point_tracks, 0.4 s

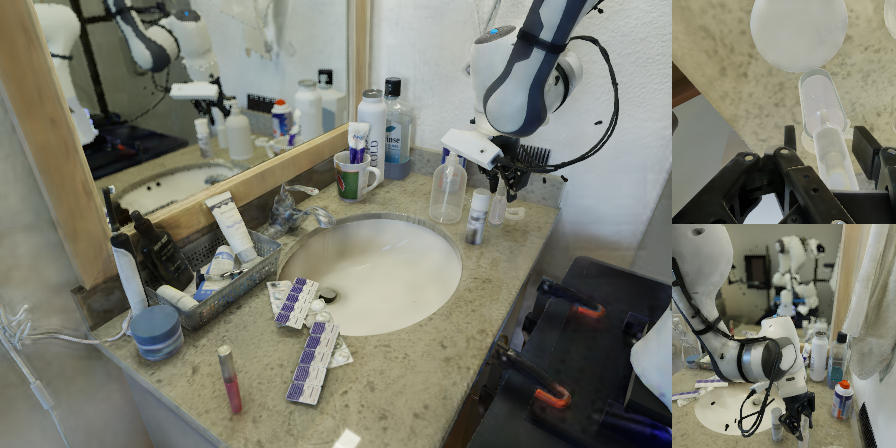R 367 -70 926, 28 74 61, -44 -46 77, 46. Camera 511, -1 -85 -52
0: (500.5, 145.7, 0.853)
1: (514.6, 198.7, 0.900)
2: (492.1, 186.4, 0.952)

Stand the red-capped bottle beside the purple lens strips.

0: (496.4, 142.3, 0.857)
1: (513.8, 196.7, 0.898)
2: (485.5, 181.3, 0.963)
